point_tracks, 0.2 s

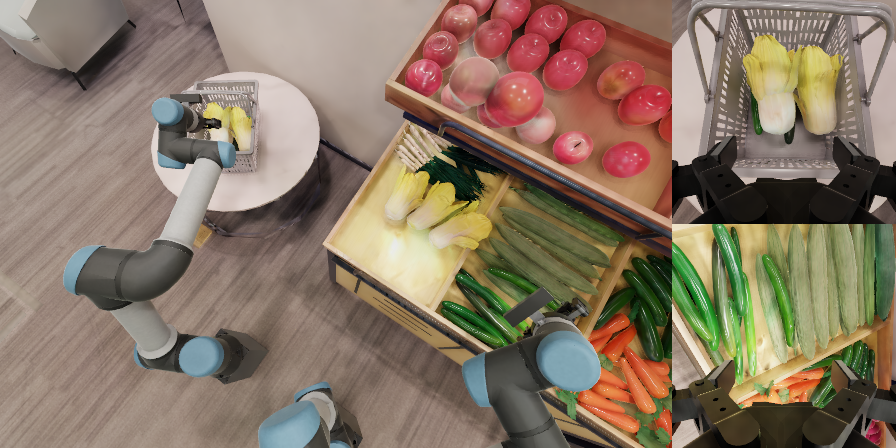R 469 210 721, 47 4 88, 66 -68 -32, 85. L -478 -356 1191, -2 -15 99, 100 -4 2, 85. Camera 1298, 0 -37 -93
0: (554.5, 332.7, 0.615)
1: (527.9, 332.5, 0.738)
2: (568.7, 304.4, 0.705)
10: (191.5, 121.2, 1.072)
11: (219.5, 126.2, 1.192)
12: (190.7, 127.2, 1.190)

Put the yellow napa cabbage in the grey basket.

done
